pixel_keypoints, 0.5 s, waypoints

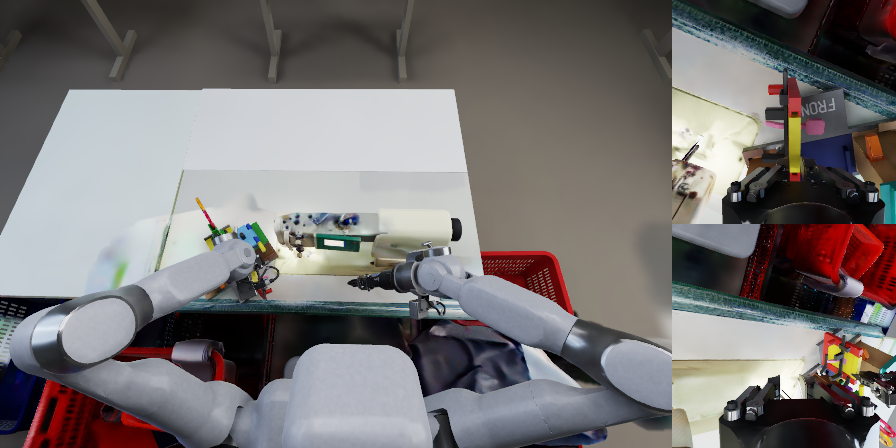R 48 162 991, -60 18 78, -79 3 -61, 21. L -258 137 1096, -9 20 98, -93 34 -15, 12. Camera 1171, -2 -44 -90

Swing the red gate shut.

R547584500524586503510589497 L397562501406566504412565499
